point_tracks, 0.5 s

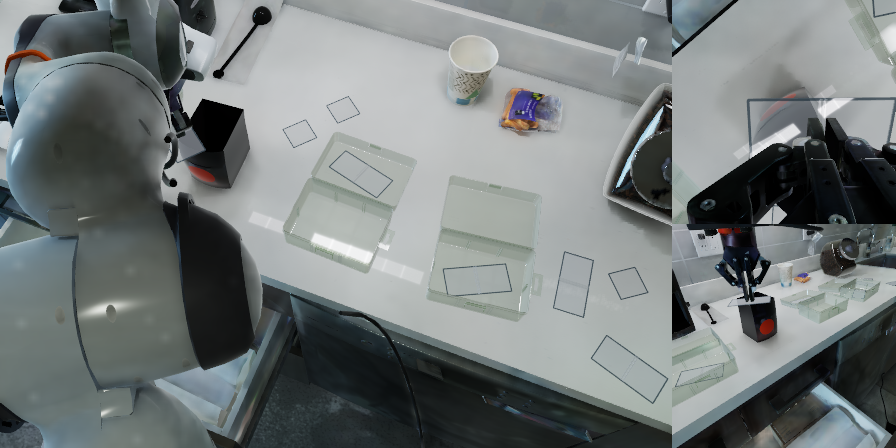R -259 -154 988, -3 46 89, -53 -76 38, 6. Camera 962, 0 -45 -89
0: (159.3, 78.4, 0.882)
1: (179.1, 134.0, 0.984)
2: (172.4, 122.9, 0.993)

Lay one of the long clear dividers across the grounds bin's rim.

0: (159.1, 79.9, 0.881)
1: (180.8, 133.3, 0.985)
2: (175.8, 124.5, 0.992)
